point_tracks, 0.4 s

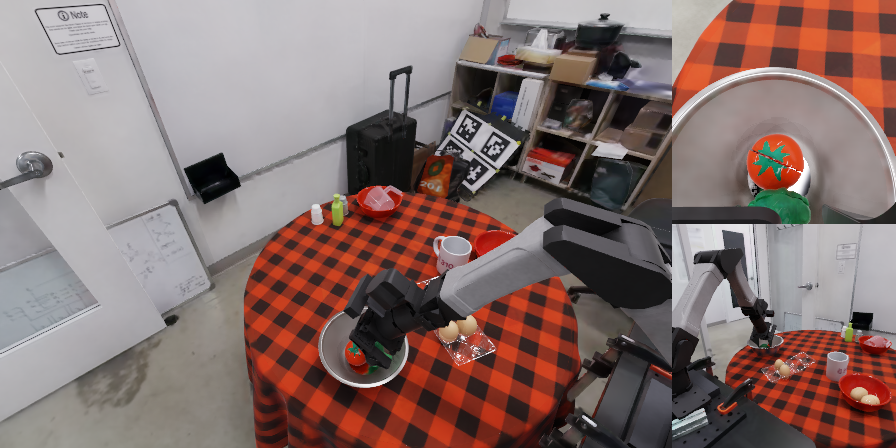R 93 279 739, -49 49 72, 43 -58 69, 69. Camera 747, -5 -78 -63
0: (412.8, 335.2, 0.653)
1: (370.2, 366.3, 0.708)
2: (384.0, 332.7, 0.770)

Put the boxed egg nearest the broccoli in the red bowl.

0: (432.0, 312.2, 0.613)
1: (387.4, 349.7, 0.666)
2: (398.6, 314.8, 0.729)
